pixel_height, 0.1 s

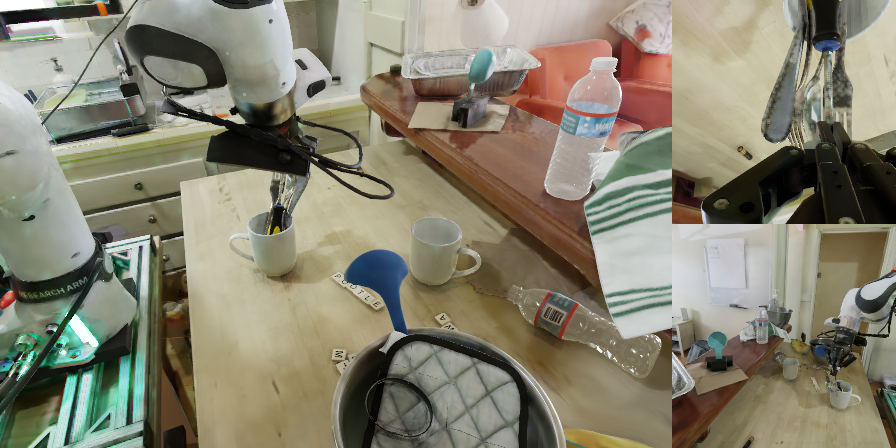R -106 314 637, -3 84 54, -98 -13 16, 6. Camera 496, -3 57 82, 100 5 0

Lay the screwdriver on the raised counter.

R282137232499501501494
